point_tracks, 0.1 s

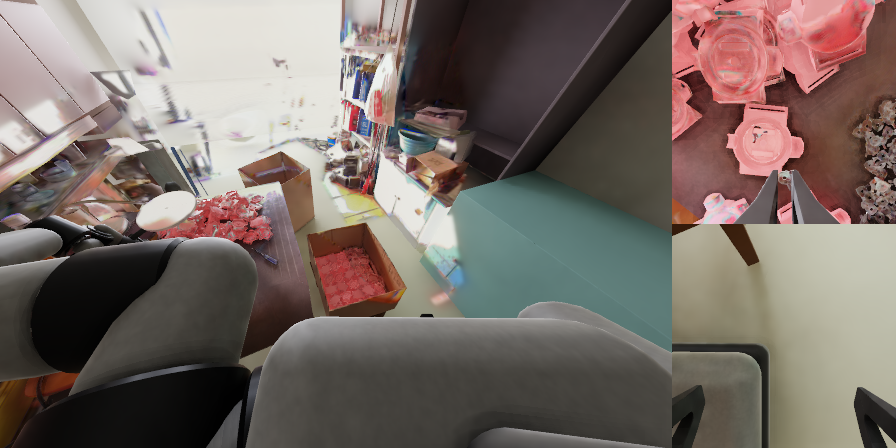R 331 464 731, -1 37 93, 100 2 1, 89. L -541 110 589, 15 44 89, 87 36 -33, 8. Base. Camera 563, 1 -69 -72
0: (436.8, 351.3, 0.619)
1: (407.1, 343.1, 0.730)
2: (435.0, 343.6, 0.731)
10: (118.1, 246.3, 0.482)
11: (165.8, 261.0, 0.584)
12: (160.7, 257.2, 0.593)
base: (0.000, 0.000, 0.000)

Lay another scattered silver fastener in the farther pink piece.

0: (436.8, 351.3, 0.619)
1: (407.0, 343.1, 0.730)
2: (435.0, 343.6, 0.731)
10: (116.3, 244.7, 0.488)
11: (163.4, 259.0, 0.591)
12: (160.0, 256.1, 0.598)
